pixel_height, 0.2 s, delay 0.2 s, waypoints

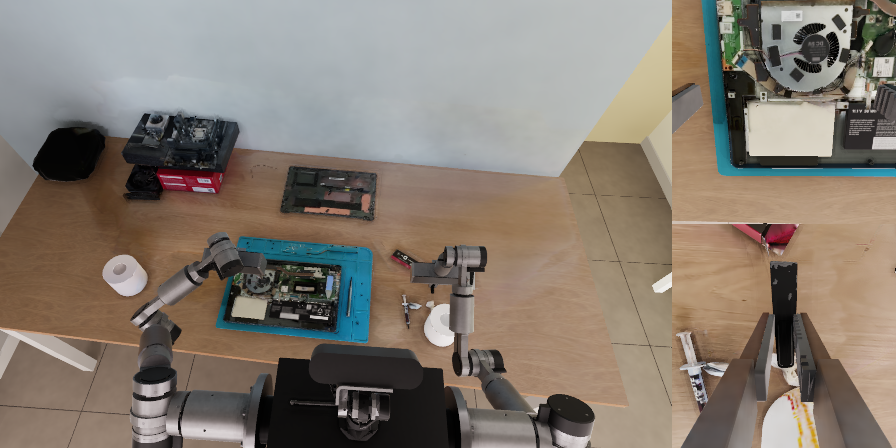R 318 1205 563, 9 98 20, 99 -7 -9, 11. L -276 1138 566, 1 98 20, 99 1 -10, 92. Camera 1277, 0 83 55, 100 0 0

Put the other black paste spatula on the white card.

R461273043501503502489 L245276133499499500500
